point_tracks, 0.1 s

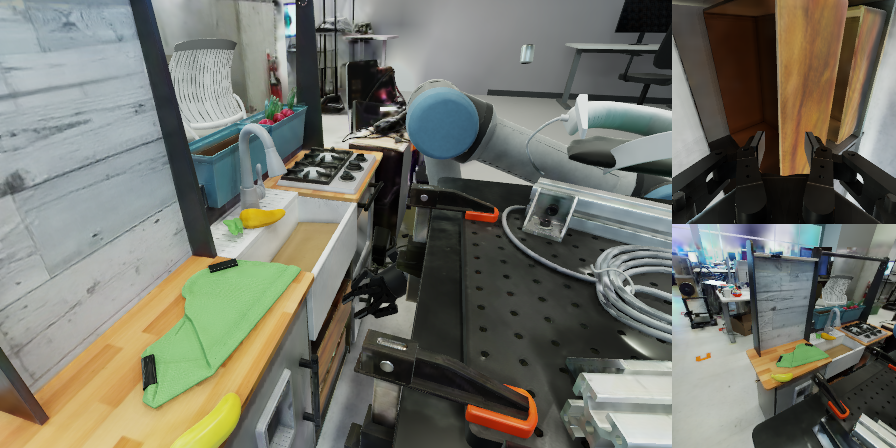R 45 202 879, -79 55 29, 61 77 19, 41. Camera 752, 0 -87 -49
0: (395.0, 281.7, 0.844)
1: (346.8, 297.0, 0.873)
2: (361.6, 315.0, 0.885)

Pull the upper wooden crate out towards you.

0: (382.1, 289.6, 0.855)
1: (335.0, 304.3, 0.884)
2: (349.9, 322.2, 0.896)
